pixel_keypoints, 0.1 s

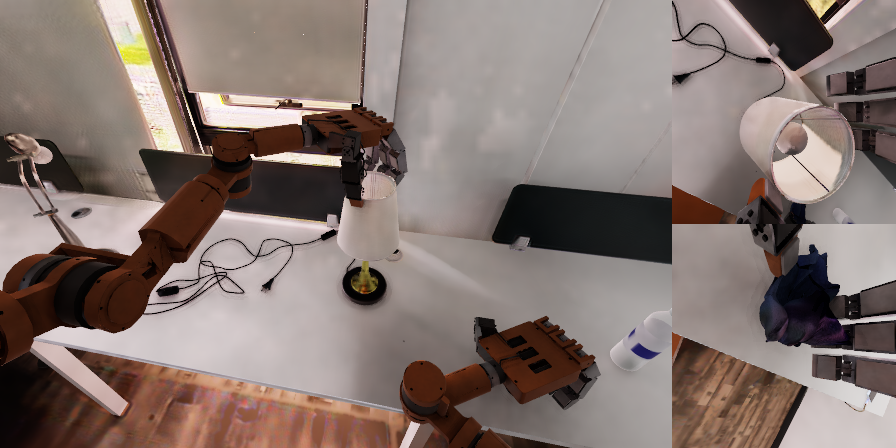R 404 325 720, 1 76 65, -84 -35 42, 48, tips -132 -49 135, -156 -112 128, -125 -135 129, -101 -159 117. L 62 -78 720, -9 88 47, 22 -44 87, 80, tips -128 41 142, -187 154 121, -156 178 123, -114 188 116. Base. Camera 786, 0 -75 -66

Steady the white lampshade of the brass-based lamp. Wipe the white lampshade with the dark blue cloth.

R699666491694720494663700488i499500499m501501500r501501500 L534369500530439496524460504t500500500i499501500m500500500 B500500500
